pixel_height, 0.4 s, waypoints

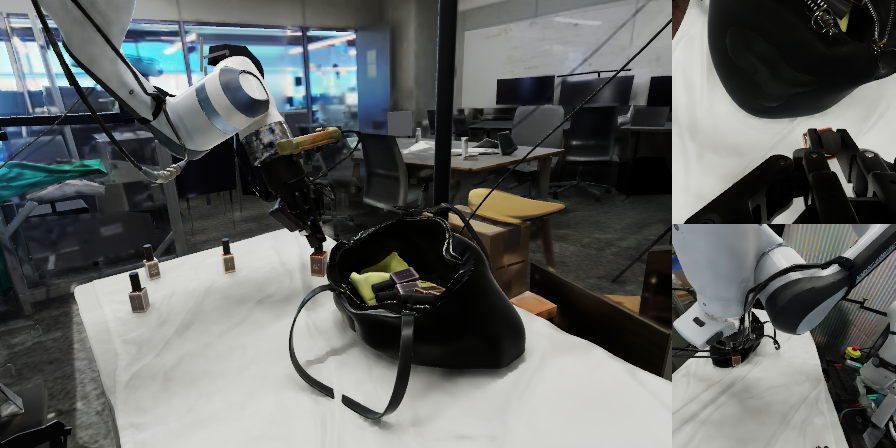R -47 259 694, 40 89 -21, -55 5 -83, 17. Camera 397, -1 32 95, 100 4 0

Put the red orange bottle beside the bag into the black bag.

R314200221532547511483
